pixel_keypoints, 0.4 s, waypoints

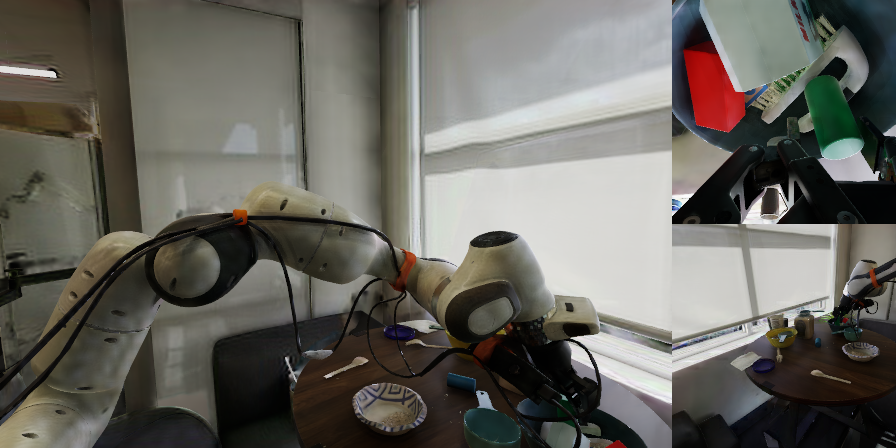R 407 317 567, 48 86 18, -24 -7 97, 46. Camera 454, -2 -100 -8

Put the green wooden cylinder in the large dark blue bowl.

R702658491758770453702719522
